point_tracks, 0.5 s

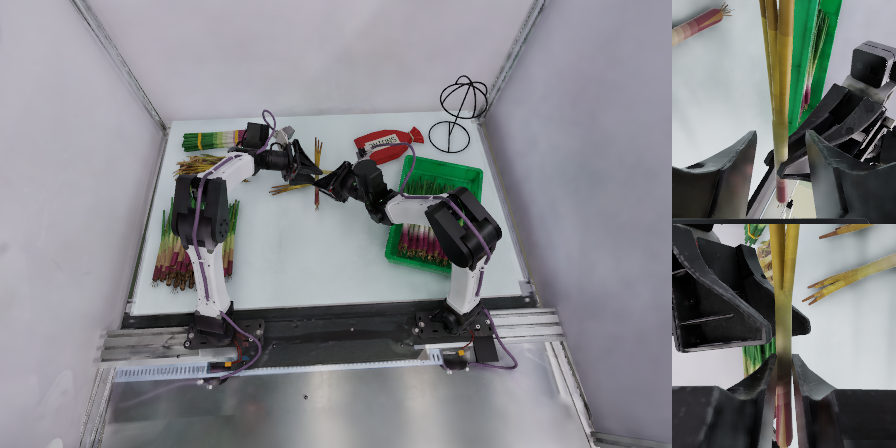R -49 -116 1001, -70 -40 59, 44 41 80, 12. L -62 -145 1015, 88 1 47, 43 -43 -79, 42. Camera 963, -1 -45 -89
0: (349.1, 198.8, 0.930)
1: (316.5, 181.1, 0.988)
2: (321.8, 186.6, 1.013)
10: (275.5, 171.0, 0.959)
11: (319.0, 168.7, 0.991)
12: (311.1, 180.1, 1.040)

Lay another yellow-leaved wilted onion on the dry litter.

0: (348.9, 199.0, 0.931)
1: (316.1, 182.0, 0.989)
2: (321.1, 187.1, 1.013)
10: (276.2, 171.8, 0.961)
11: (317.5, 172.0, 1.005)
12: (313.7, 177.4, 1.029)
